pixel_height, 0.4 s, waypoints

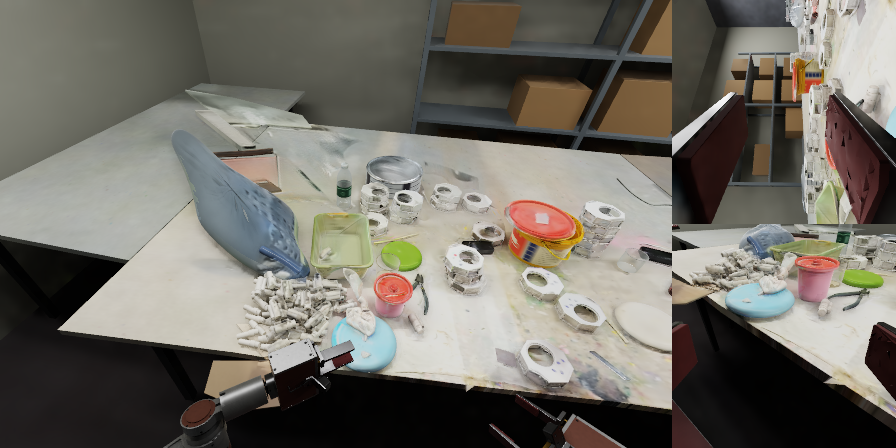R 345 681 256, -58 25 78, 80 -1 60, 84. L 28 637 362, 91 1 42, -1 100 -1, 36. Base. Camera 838, 1 62 78, 100 -1 0

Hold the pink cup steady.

R510417157500500500500 L347353201500500500498 B520500508
